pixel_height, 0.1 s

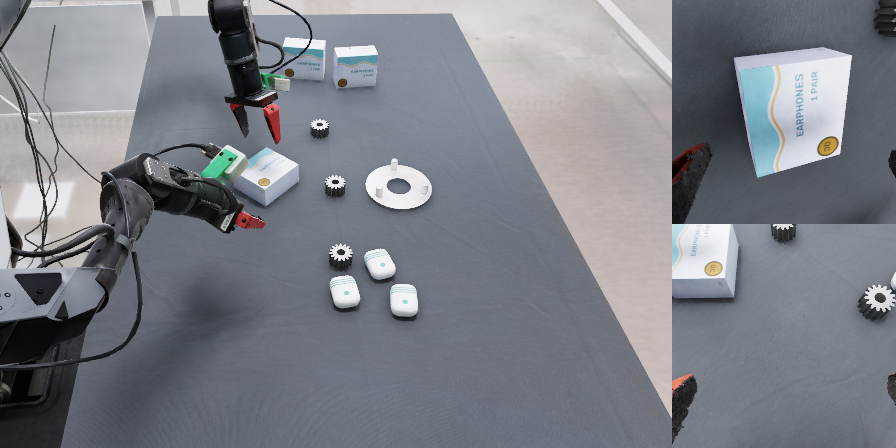R -140 675 699, 44 71 55, 78 0 -62, 99. L -126 709 956, 22 94 -26, 69 -34 -64, 99. Camera 820, 3 71 71, 100 -4 0

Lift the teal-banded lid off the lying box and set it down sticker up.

R235211144 L267143101513496532501
